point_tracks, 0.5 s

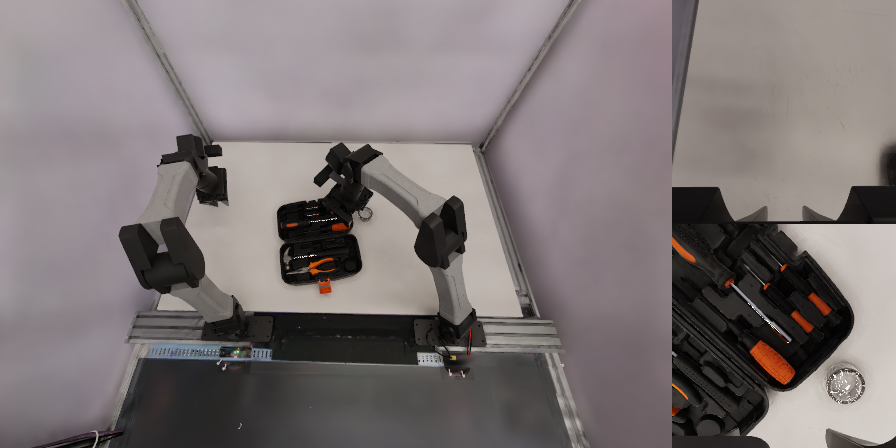R 59 -23 855, -16 40 90, 60 -69 41, 74. L -359 -62 859, -4 11 99, 99 -11 6, 30. Camera 843, 0 -49 -87
0: (364.6, 197.8, 0.746)
1: (346.1, 226.9, 0.835)
2: (363.3, 206.6, 0.874)
10: (205.3, 196.0, 0.740)
11: (229.9, 203.4, 0.861)
12: (213.6, 205.0, 0.858)

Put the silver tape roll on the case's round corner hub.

0: (381.8, 189.5, 0.800)
1: (362.6, 216.3, 0.893)
2: (381.4, 199.8, 0.926)
10: (205.3, 196.0, 0.740)
11: (229.8, 203.4, 0.860)
12: (213.6, 205.1, 0.857)
